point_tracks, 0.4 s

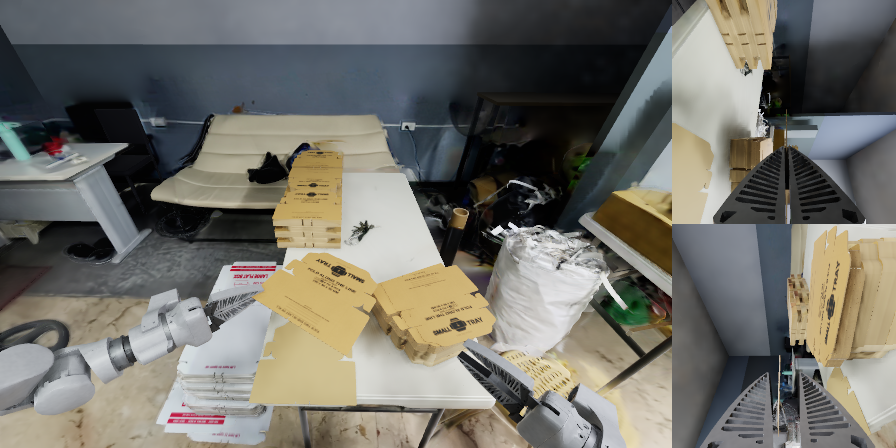R 259 252 527, -61 -46 64, 1 80 59, 35. L -181 155 624, 81 -30 50, 5 -82 -58, 1. Base. Camera 716, 0 -81 -59
0: (536.3, 408.9, 0.451)
1: (473.5, 345.8, 0.511)
2: (465.4, 360.7, 0.544)
10: (202.2, 316.1, 0.563)
11: (256.8, 288.1, 0.617)
12: (257.9, 294.4, 0.630)
base: (0.000, 0.000, 0.000)

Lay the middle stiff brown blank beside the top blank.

0: (527.3, 445.0, 0.465)
1: (485.6, 367.8, 0.543)
2: (477.1, 381.1, 0.576)
10: (215.3, 317.1, 0.625)
11: (255.7, 284.8, 0.706)
12: (256.3, 290.2, 0.717)
